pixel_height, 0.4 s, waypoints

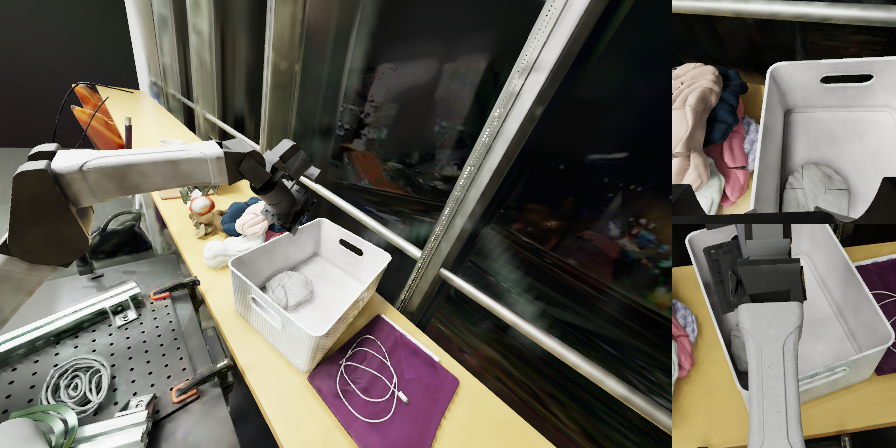R -60 339 528, 31 67 67, 86 11 -50, 48. Camera 566, 11 49 87, 98 -21 0

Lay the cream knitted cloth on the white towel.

R288250177491497510495
